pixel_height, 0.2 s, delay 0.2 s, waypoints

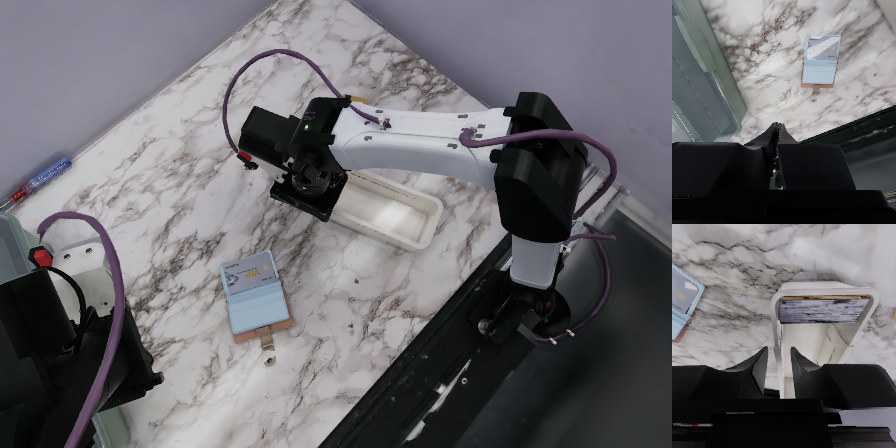R -20 688 257, -13 99 6, 41 0 91, 34. L -227 508 4, -14 91 39, 95 1 32, 0. Camera 752, 0 95 31, 100 0 0

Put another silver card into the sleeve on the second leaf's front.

R325199102500500499501 L139358244500500500501
